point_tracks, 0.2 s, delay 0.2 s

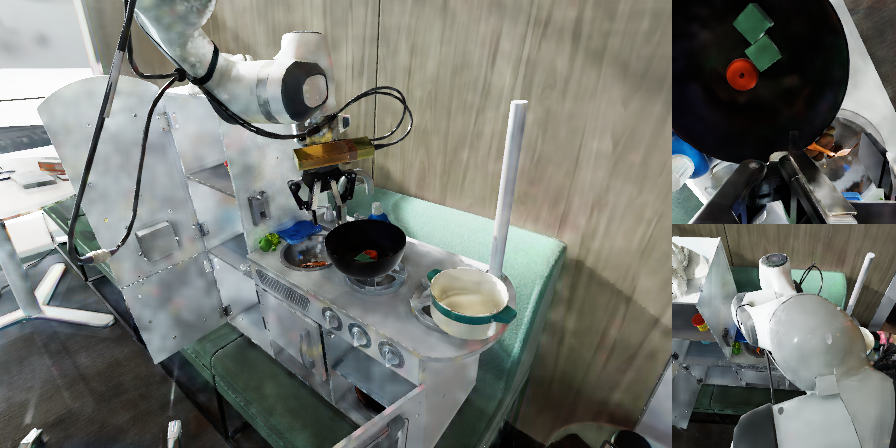R -19 -13 777, 9 87 48, -96 21 -19, 49. Camera 880, 0 -90 -43
0: (320.4, 163.5, 0.719)
1: (342.6, 214.5, 0.783)
2: (311.0, 221.2, 0.770)

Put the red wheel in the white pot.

0: (344.7, 165.6, 0.710)
1: (365.7, 219.2, 0.766)
2: (332.3, 221.4, 0.770)
